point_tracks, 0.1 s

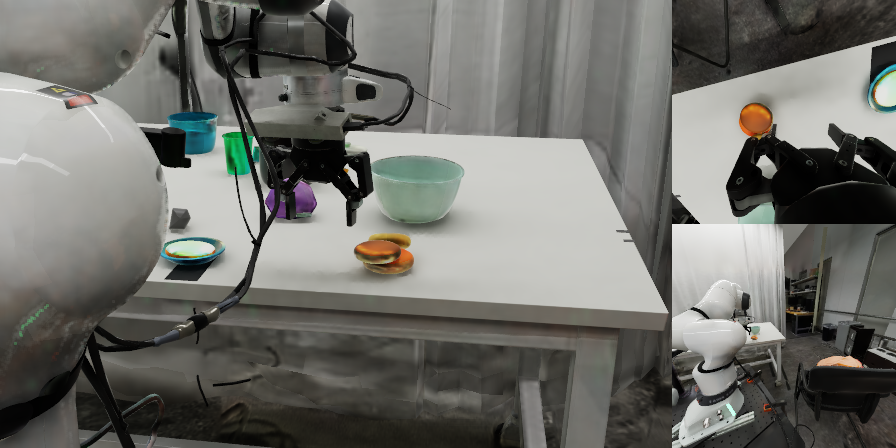R -22 -2 1186, 2 94 33, -93 -10 36, 88. Camera 442, 0 -95 -33
0: (318.1, 139.7, 1.147)
1: (356.4, 226.1, 1.167)
2: (286.3, 218.5, 1.206)

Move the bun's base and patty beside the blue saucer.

0: (342.4, 133.4, 1.130)
1: (378.5, 222.6, 1.148)
2: (307.6, 212.9, 1.190)
